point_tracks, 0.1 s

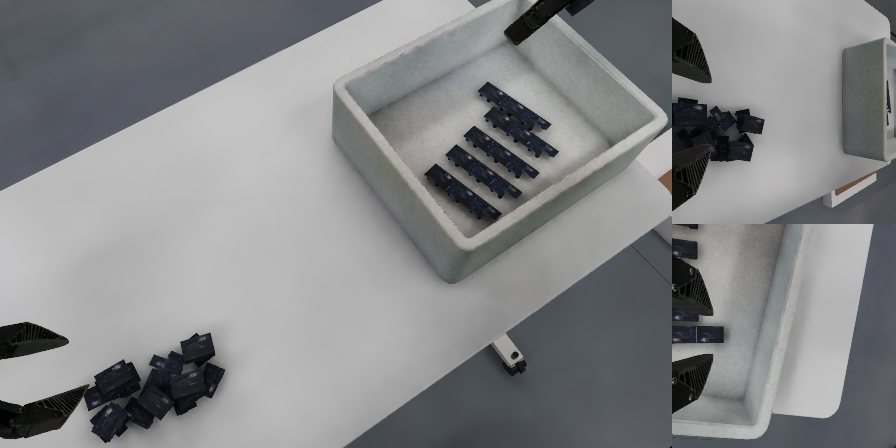R 257 -274 883, -30 16 94, 69 -64 33, 37. L -291 158 701, 61 -5 79, 55 75 -38, 59. Camera 834, 0 -46 -89
0: (575.8, -15.5, 0.770)
1: (506.9, 39.7, 0.873)
2: (531.1, 17.7, 0.892)
10: (-41.9, 394.3, 0.606)
11: (89.2, 396.1, 0.686)
12: (61.6, 337.0, 0.716)

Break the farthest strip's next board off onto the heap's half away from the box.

0: (577.5, -21.4, 0.763)
1: (507.7, 35.1, 0.866)
2: (532.5, 12.5, 0.885)
10: (-42.9, 394.1, 0.605)
11: (89.0, 397.0, 0.684)
12: (61.1, 336.6, 0.714)
